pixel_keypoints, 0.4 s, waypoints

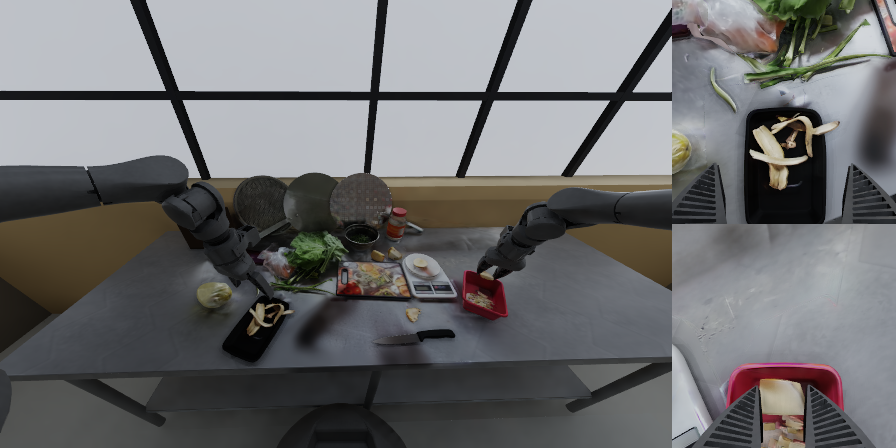R 600 198 747, 17 63 76, 87 26 -41, 43. L -264 210 604, 6 75 66, 94 18 -29, 119. Base. Camera 672, 0 -84 -54

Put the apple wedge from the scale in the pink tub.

R663556512640574507655582514 L404564500437607500402589500 B500500500
